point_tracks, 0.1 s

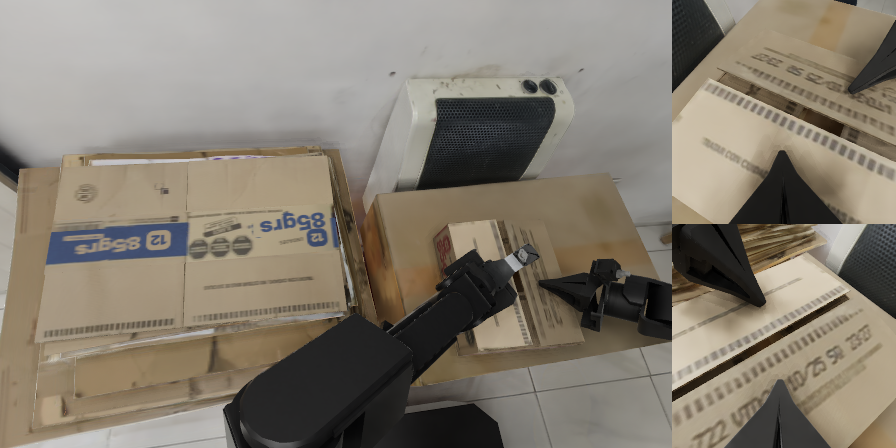R 379 109 680, -76 -14 64, 47 -79 38, 0. L 281 87 681, 58 -14 80, 55 79 -26, 0. Camera 733, 11 -39 -92
0: (629.6, 303.0, 0.604)
1: (544.7, 289.3, 0.676)
2: (547.6, 279.8, 0.684)
10: (471.7, 291.1, 0.585)
11: (495.1, 276.7, 0.679)
12: (487.8, 267.6, 0.684)

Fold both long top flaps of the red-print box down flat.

0: (629.9, 303.4, 0.604)
1: (545.1, 289.7, 0.677)
2: (547.9, 280.2, 0.685)
10: (471.5, 291.0, 0.586)
11: (494.9, 276.6, 0.679)
12: (487.6, 267.5, 0.684)
